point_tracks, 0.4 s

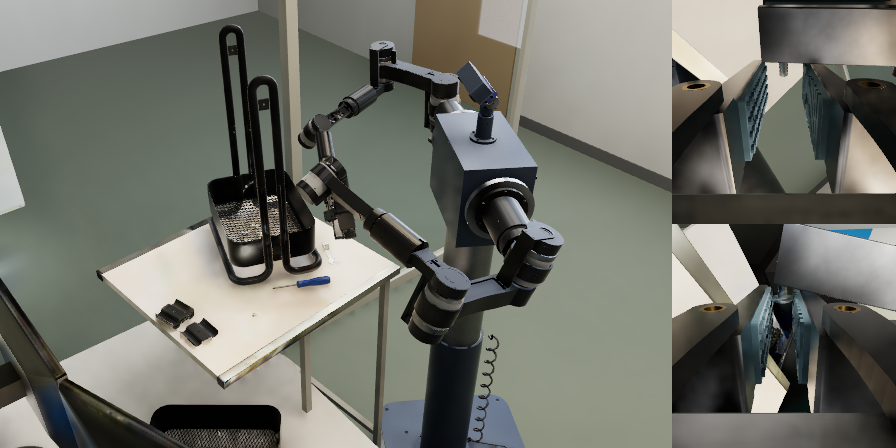R 8 22 1892, 14 89 -42, 10 -44 -89, 11. L 34 18 1881, 11 41 91, -16 -89 42, 20. Camera 1251, 0 -83 -56
0: (332.4, 192.9, 1.943)
1: (338.3, 234.8, 1.906)
2: (339.4, 229.8, 1.878)
10: (344.7, 211.4, 1.773)
11: (347.7, 223.9, 1.890)
12: (350.2, 237.5, 1.873)

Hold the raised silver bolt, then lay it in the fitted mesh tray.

0: (332.3, 192.9, 1.943)
1: (338.4, 233.9, 1.901)
2: (339.1, 230.7, 1.883)
10: (343.6, 205.9, 1.745)
11: (345.0, 218.8, 1.863)
12: (350.7, 232.4, 1.845)
